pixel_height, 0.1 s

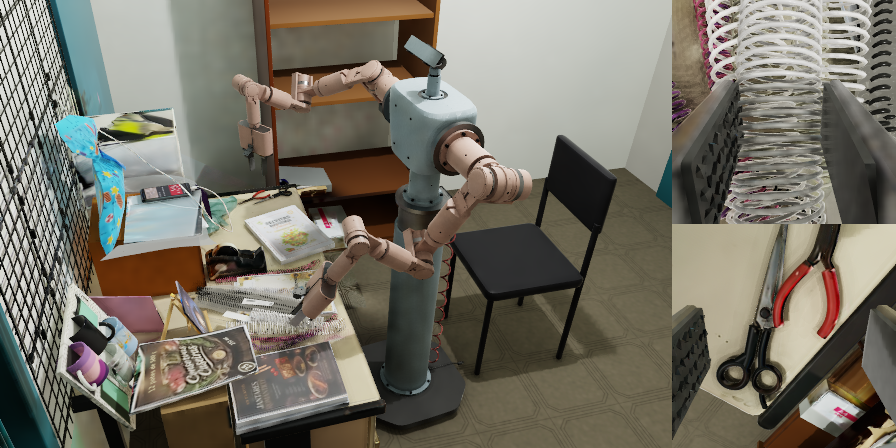R -300 1150 2056, 1 100 0, -77 0 64, 59. L -119 1229 1312, -56 83 5, 8 0 100, 29. Camera 1292, 0 56 83, 100 0 0

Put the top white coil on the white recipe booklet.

R258169142500500500501 L295316069500500500488
